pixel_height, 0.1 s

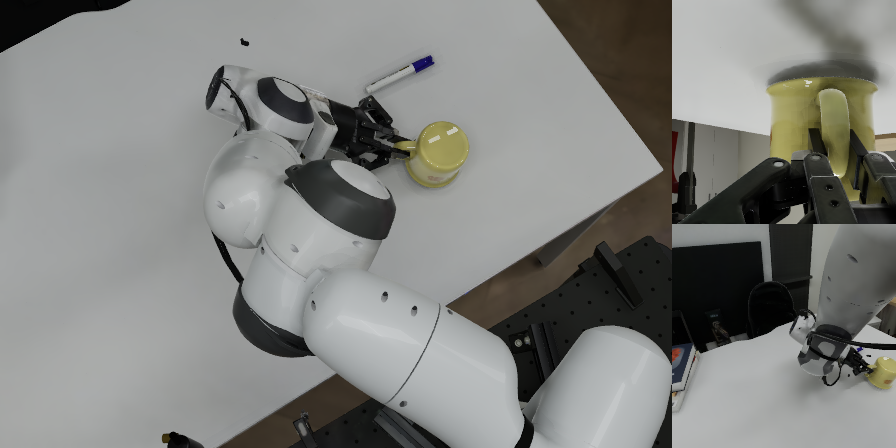R 109 1388 512, 83 55 -7, 10 -2 99, 18. Camera 1453, 0 96 26, 100 0 0

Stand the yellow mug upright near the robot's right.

R424141134499501523482
